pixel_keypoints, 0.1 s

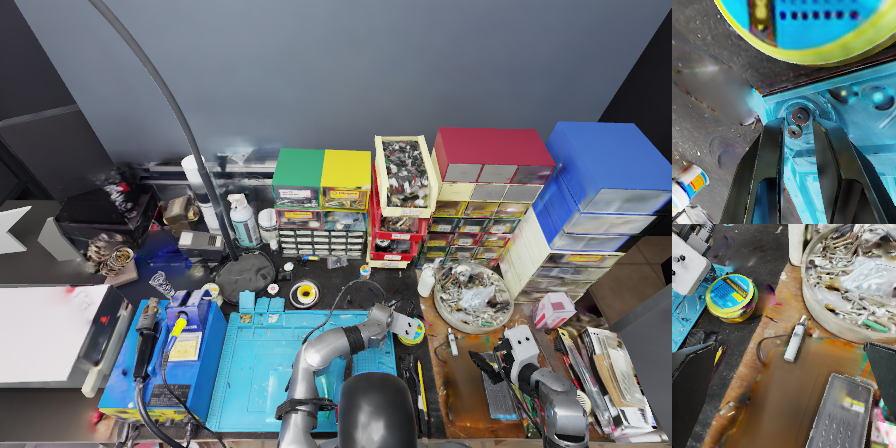R 340 277 781, -34 -18 92, 93 -23 30, 82. L 137 270 980, 19 31 93, -37 90 -23, 15. Camera 935, 0 -65 -76

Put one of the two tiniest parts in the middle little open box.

R697731500 L544639489546649491549635489
